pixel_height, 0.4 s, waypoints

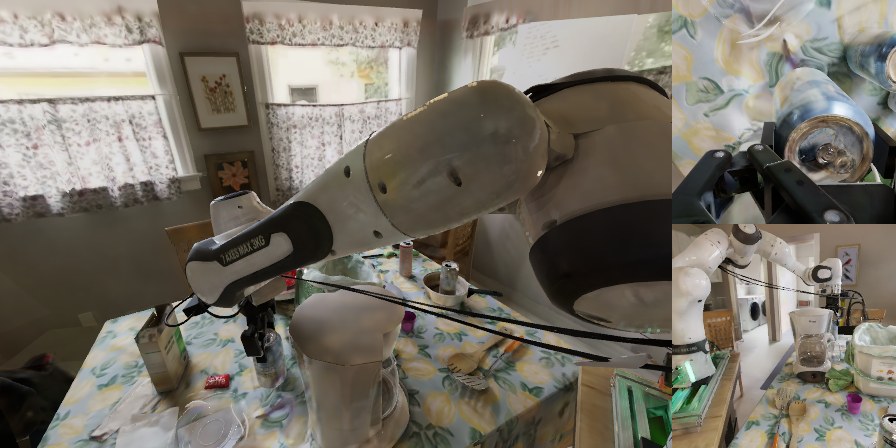R -182 455 460, 2 100 2, 5 -2 100, 66. Camera 663, -2 36 93, 100 7 0

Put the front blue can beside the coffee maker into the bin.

R268334229499498496499
